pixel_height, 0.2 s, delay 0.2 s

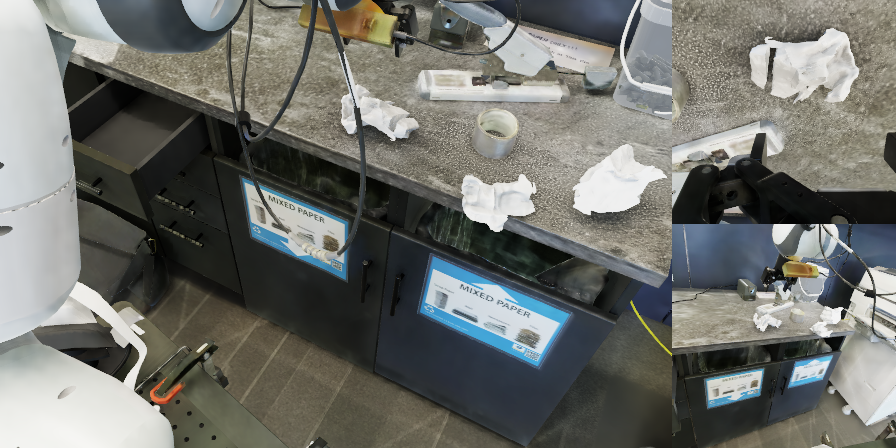R 62 524 828, 15 93 35, -92 0 40, 88. Camera 726, 0 76 65, 100 0 0

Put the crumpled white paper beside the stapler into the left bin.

R374052187500522507501
